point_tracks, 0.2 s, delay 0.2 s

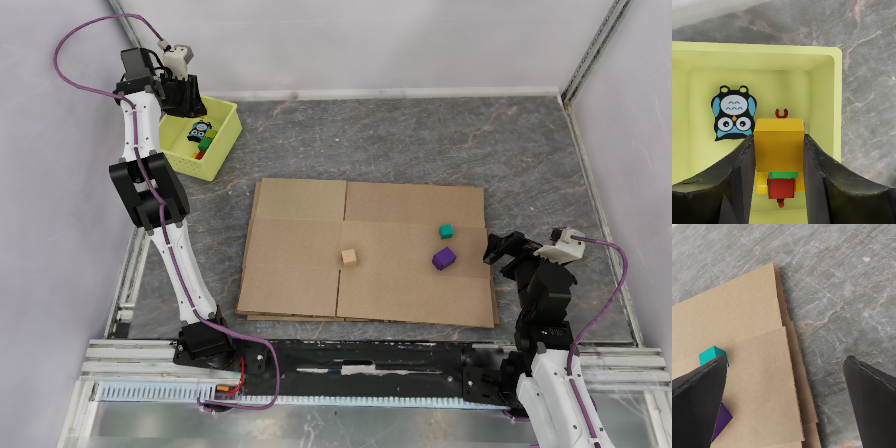R 371 42 936, 14 -74 66, 92 35 20, 85. L -350 -292 1121, 34 -29 89, 93 22 -29, 31. Camera 977, -4 -47 -88
0: (520.0, 291.7, 0.856)
1: (491.0, 235.3, 0.925)
2: (533.0, 252.3, 0.946)
10: (164.7, 111.0, 1.014)
11: (206.0, 109.7, 1.114)
12: (188.9, 106.7, 1.129)

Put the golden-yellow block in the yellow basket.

0: (520.0, 291.7, 0.856)
1: (491.0, 235.2, 0.925)
2: (533.0, 252.2, 0.946)
10: (175.4, 114.8, 1.063)
11: (212.5, 112.6, 1.162)
12: (206.5, 111.0, 1.169)
